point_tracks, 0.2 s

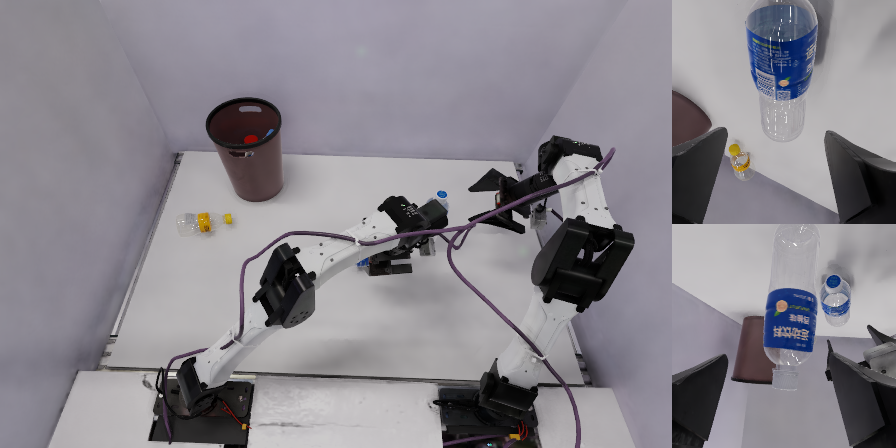R 343 -47 878, -49 34 80, -18 86 -47, 85. L 77 62 883, -12 19 98, 9 98 -18, 85. Camera 874, 1 -57 -82
0: (519.9, 183.9, 0.781)
1: (475.6, 187.3, 0.903)
2: (475.8, 223.3, 0.853)
10: (378.6, 242.5, 0.766)
11: (369.6, 270.5, 0.874)
12: (364.9, 228.3, 0.892)

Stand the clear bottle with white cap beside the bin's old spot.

0: (519.9, 183.9, 0.781)
1: (475.6, 187.3, 0.902)
2: (475.8, 223.3, 0.853)
10: (378.4, 244.0, 0.782)
11: (369.9, 271.5, 0.890)
12: (365.1, 230.1, 0.909)
